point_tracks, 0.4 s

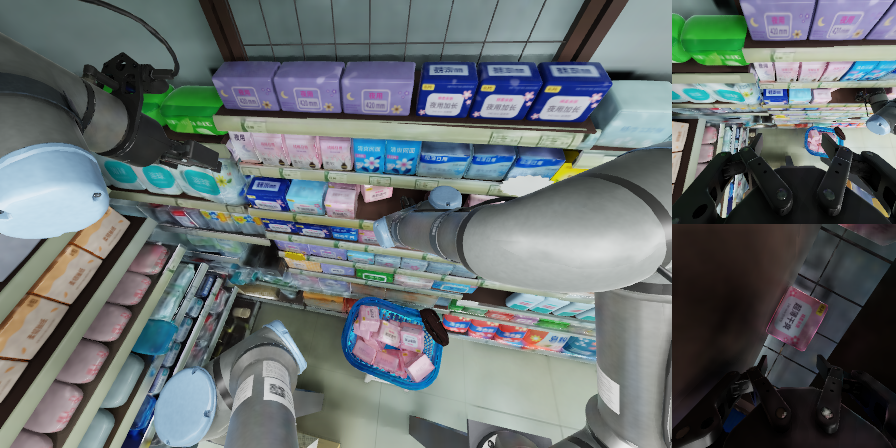R 341 -173 911, 21 -76 62, -52 -62 -59, 77. L -261 -110 507, 19 9 98, 97 12 -20, 88. Camera 764, -10 -55 -83
0: (437.0, 197.9, 0.836)
1: (440.1, 183.4, 0.939)
2: (431.6, 162.6, 0.882)
10: (142.1, 141.7, 0.390)
11: (224.0, 168.5, 0.497)
12: (174.5, 164.2, 0.518)

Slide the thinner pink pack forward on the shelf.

0: (435.4, 191.9, 0.849)
1: (440.0, 178.5, 0.951)
2: (431.6, 157.4, 0.895)
